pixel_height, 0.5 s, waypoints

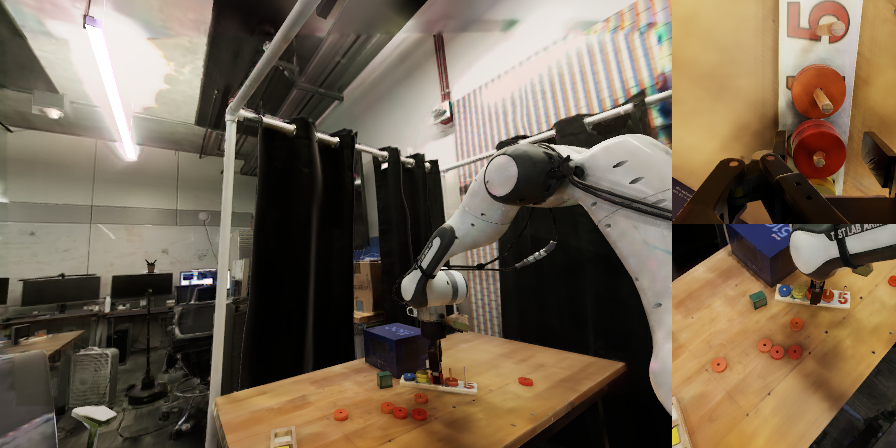R 284 349 866, 0 100 -1, -41 -1 -91, 54. Camera 379, 1 -14 99, 100 5 0

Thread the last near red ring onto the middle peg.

R441359079501500500499
